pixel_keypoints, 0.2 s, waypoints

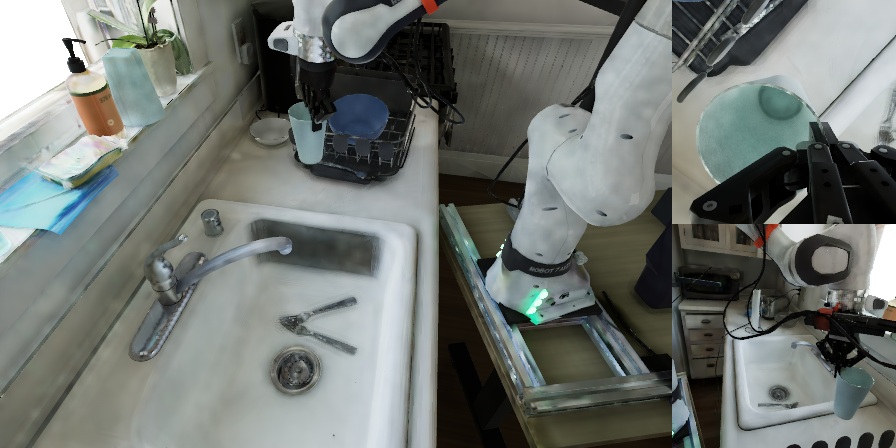R -43 -218 862, -5 61 79, 47 71 -52, 3. Camera 660, 0 -73 -69

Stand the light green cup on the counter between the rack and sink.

R480314544477379535481386539
